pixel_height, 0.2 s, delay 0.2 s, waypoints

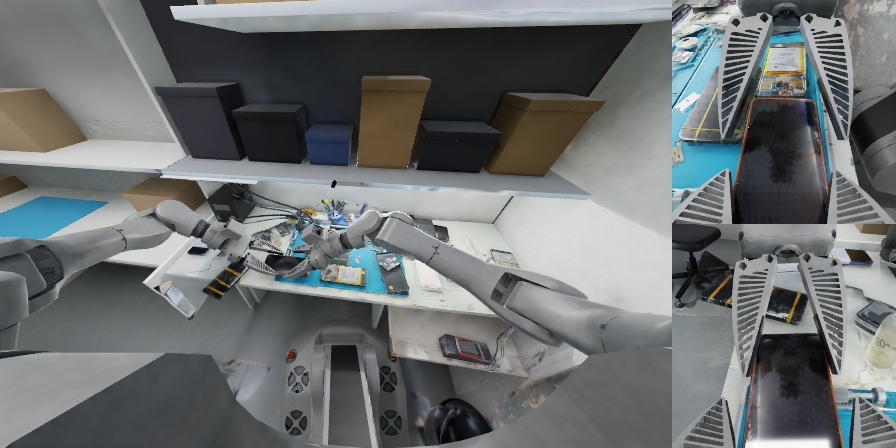R -159 544 406, -77 62 13, 10 -8 99, 95. L -216 550 415, 78 63 -2, -9 8 -99, 75. Base. Camera 590, 0 66 75, 100 1 0

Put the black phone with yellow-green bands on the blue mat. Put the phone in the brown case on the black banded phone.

R291264041500501500501 L277262040500501500488 B500500499
